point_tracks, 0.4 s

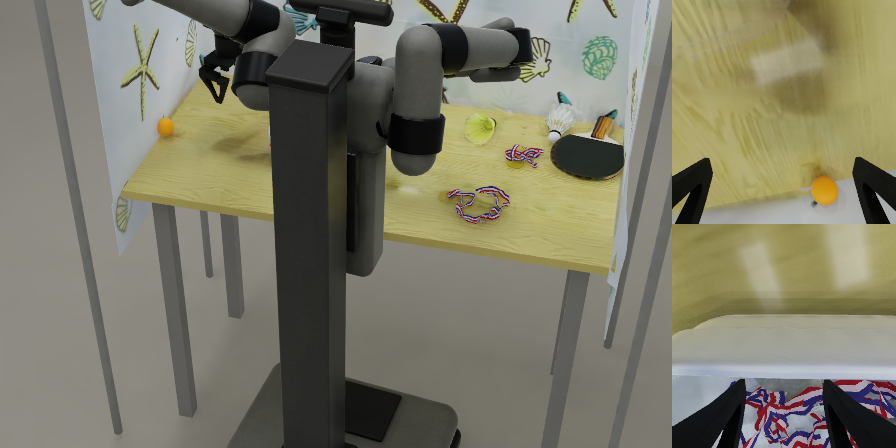R 5 -137 2296, 0 79 61, -84 -33 43, 49. L -228 -294 2344, -1 79 62, -51 53 -68, 89. Base. Camera 1332, 0 -79 -61
0: (338.5, 111.6, 2.223)
1: (351.8, 164.8, 2.281)
2: (324.9, 154.9, 2.311)
10: (228.2, 39.8, 2.269)
11: (216.4, 100.2, 2.307)
12: (245.4, 78.1, 2.380)
base: (0.000, 0.000, 0.000)

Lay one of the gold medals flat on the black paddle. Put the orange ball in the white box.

0: (351.9, 86.5, 2.177)
1: (363.7, 142.0, 2.235)
2: (337.6, 130.2, 2.269)
10: (213.7, 54.3, 2.292)
11: (193.1, 108.7, 2.337)
12: (213.9, 87.2, 2.408)
base: (0.000, 0.000, 0.001)
